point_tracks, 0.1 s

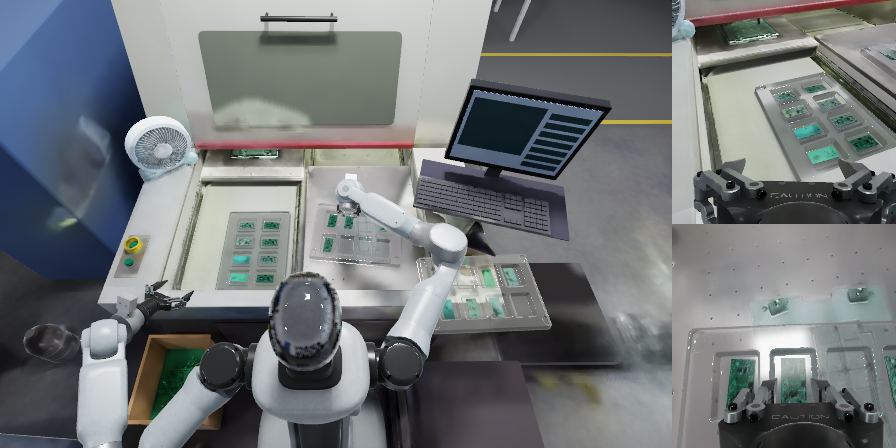R 54 -32 1438, 4 24 97, 99 12 -7, 39. L -516 205 1173, 27 -30 91, 93 31 -17, 101. Camera 1239, 1 -56 -83
0: (349.0, 207.8, 1.321)
1: (342.1, 215.3, 1.440)
2: (356.4, 217.1, 1.436)
10: (153.9, 304.2, 1.064)
11: (196.4, 292.1, 1.163)
12: (165.2, 279.6, 1.184)

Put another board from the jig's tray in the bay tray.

0: (349.1, 209.3, 1.328)
1: (342.1, 216.8, 1.446)
2: (356.5, 218.5, 1.442)
